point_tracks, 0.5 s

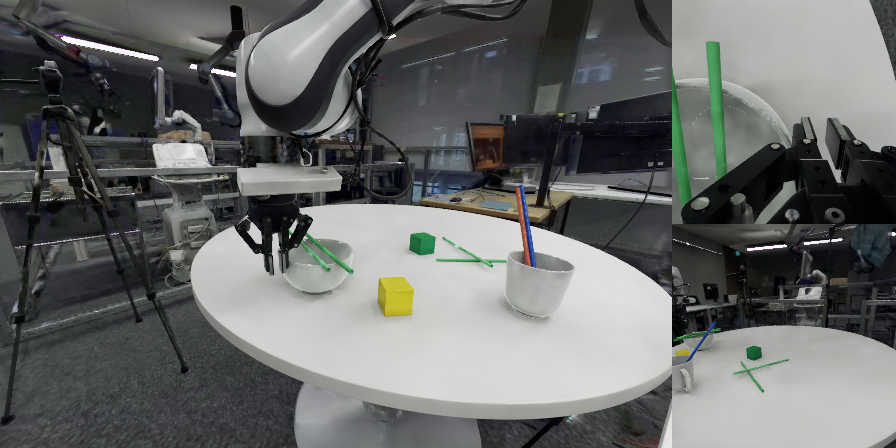R -104 73 461, -1 96 27, -90 11 -41, 16. Camera 271, 1 -97 -26
0: (272.7, 198.1, 0.429)
1: (286.6, 263.8, 0.468)
2: (266.5, 267.4, 0.454)

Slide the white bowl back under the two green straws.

0: (284.1, 197.3, 0.440)
1: (296.7, 261.8, 0.479)
2: (277.4, 265.1, 0.464)
